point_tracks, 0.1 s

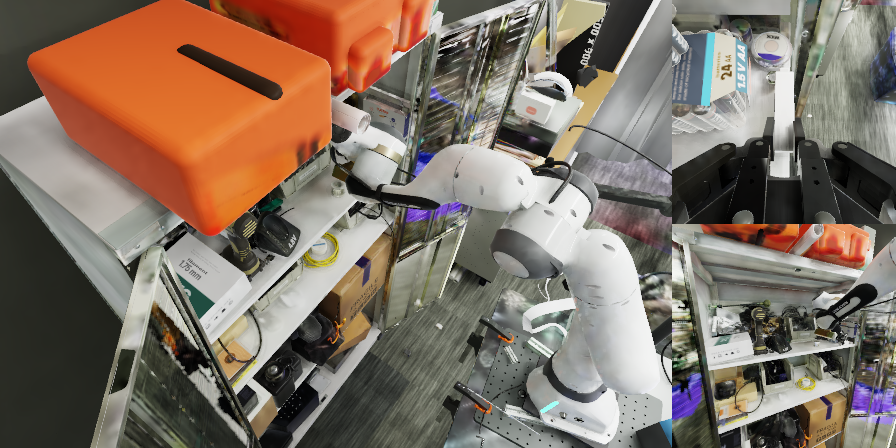R 139 -173 1299, 38 13 92, 80 45 -39, 17. Camera 1215, 0 -65 -76
0: (370.3, 155.0, 1.189)
1: (377.3, 163.6, 1.306)
2: (387.8, 168.6, 1.292)

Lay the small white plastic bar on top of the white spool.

0: (372.4, 148.1, 1.161)
1: (381.5, 158.8, 1.276)
2: (387.3, 161.5, 1.268)
